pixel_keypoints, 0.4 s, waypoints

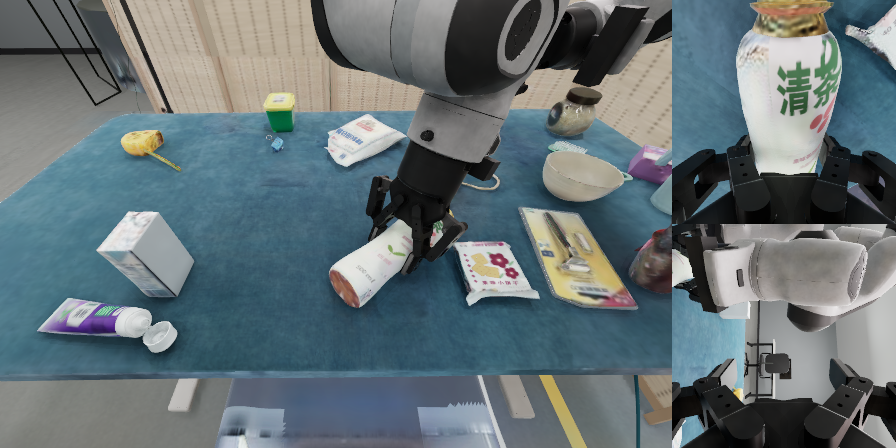R 217 -243 371, -92 29 -27, -1 -70 -71, 85. L 82 39 388, -26 82 51, 64 55 -54, 53. Camera 339, -1 -70 -72

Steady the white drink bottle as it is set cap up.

R714226500 L579366423566512445546497399
